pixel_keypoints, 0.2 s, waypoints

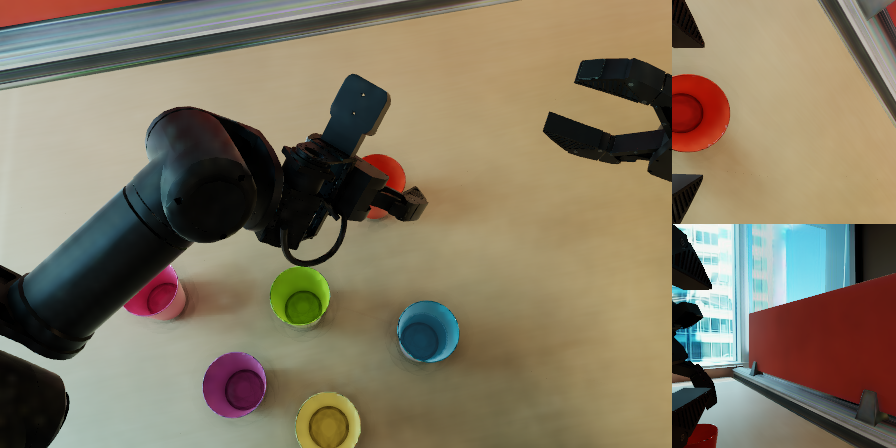R 242 -139 610, -92 -36 14, 0 36 93, 90. L 57 -70 749, 33 -15 93, 82 54 -20, 108. Camera 771, 0 -36 -93

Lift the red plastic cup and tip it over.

R828366500740262496701352503 L517442531582467527506396526
